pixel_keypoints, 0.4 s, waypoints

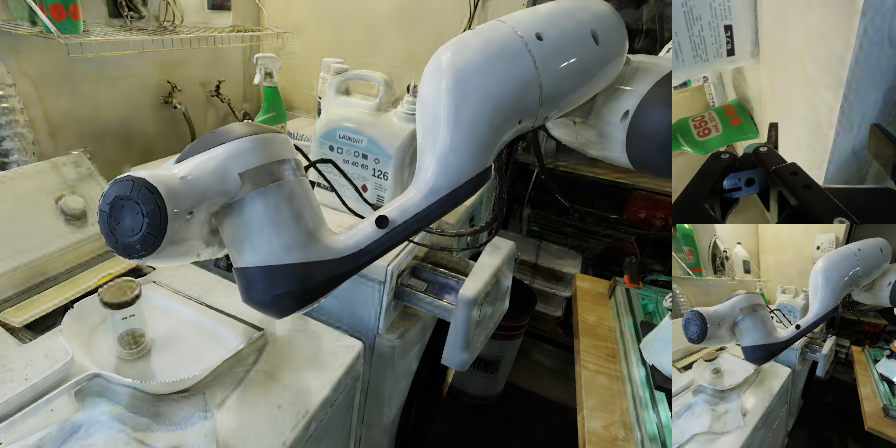R -125 0 677, 12 1 99, -32 95 3, 66. Camera 373, 5 -88 -47

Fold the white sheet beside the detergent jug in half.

R412514618442471593430536602
